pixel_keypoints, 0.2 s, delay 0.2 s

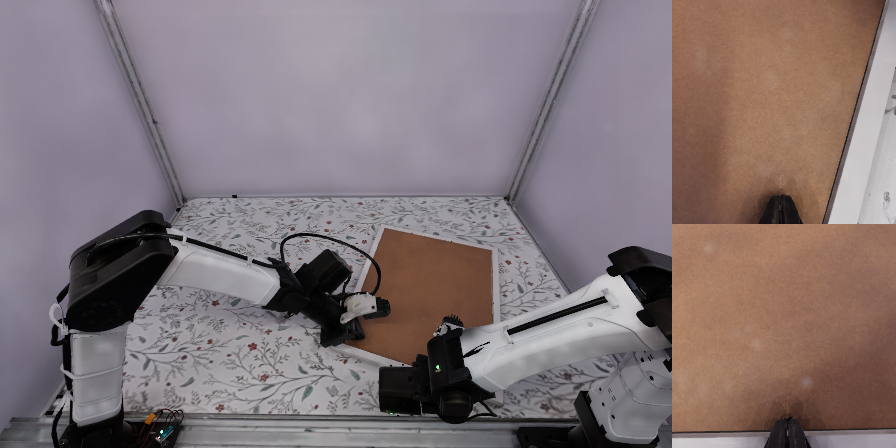R 200 287 622, 22 24 95, 94 21 -27, 0. L 50 239 690, 63 59 50, 0 64 -77, 0. Camera 650, -2 -77 -63

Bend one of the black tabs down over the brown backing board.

R612739529600720521611725521 L486632505519679507519666507
